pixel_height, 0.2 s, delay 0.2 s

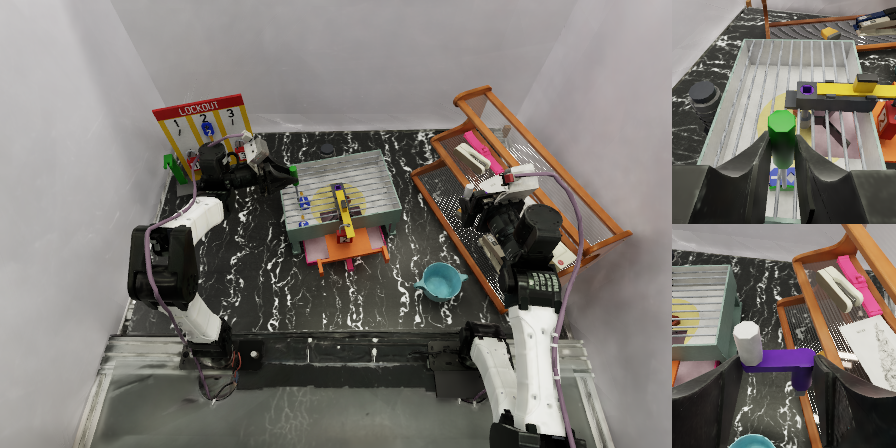R 292 660 459, -17 16 97, 98 1 17, 57. L -125 739 590, 95 6 30, 29 2 -96, 18. Camera 962, -2 86 52, 100 2 0

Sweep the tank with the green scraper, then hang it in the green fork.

R477198302500500500459 L308172222497498500482
